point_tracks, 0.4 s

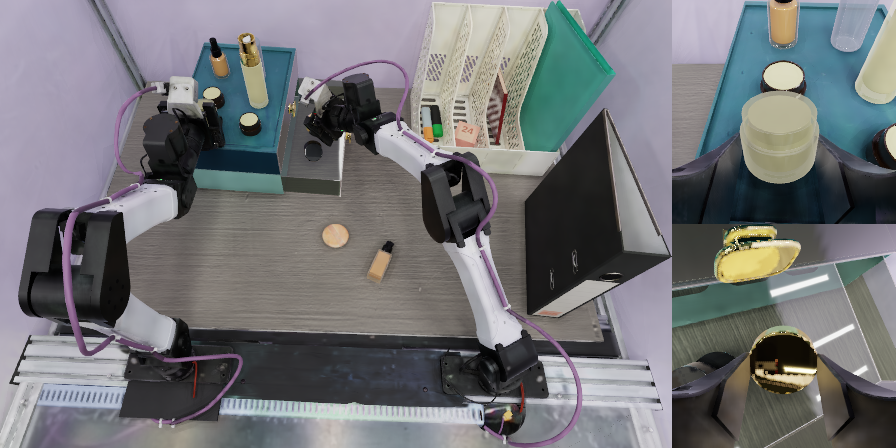R -47 -254 1009, -73 -26 63, 41 -90 11, 54. L -278 -226 857, 4 -82 57, 100 5 -1, 54. Camera 834, 1 -48 -88
0: (353.7, 127.4, 0.933)
1: (310.9, 135.1, 1.005)
2: (323.4, 109.0, 1.012)
10: (190.8, 158.5, 0.789)
11: (222.3, 118.1, 0.857)
12: (187.7, 116.7, 0.858)

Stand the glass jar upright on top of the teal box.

0: (350.2, 125.8, 0.935)
1: (311.0, 124.4, 1.008)
2: (318.4, 110.7, 1.011)
10: (193.0, 163.1, 0.798)
11: (214.7, 121.3, 0.863)
12: (199.3, 120.5, 0.864)
